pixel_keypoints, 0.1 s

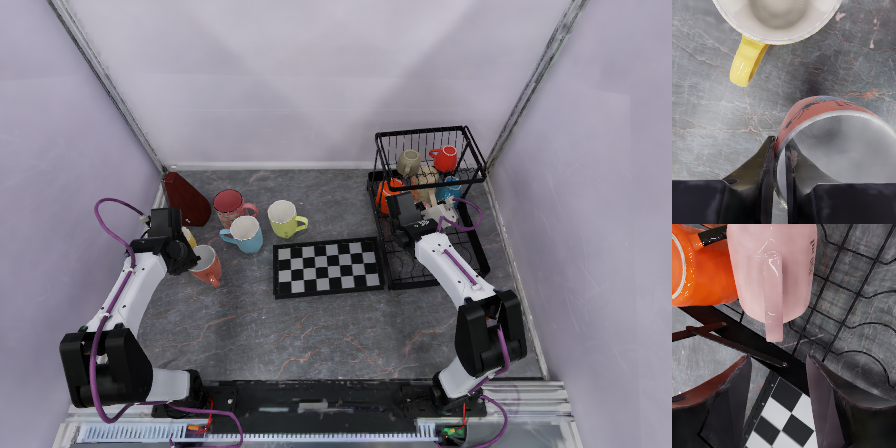R 188 11 985, 33 -15 93, 46 89 -2, 43. L -398 110 953, -26 11 96, 84 -47 28, 7. Camera 981, 0 -53 -85

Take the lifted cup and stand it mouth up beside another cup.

R560516498563491498572517499 L346563501357561500349567502
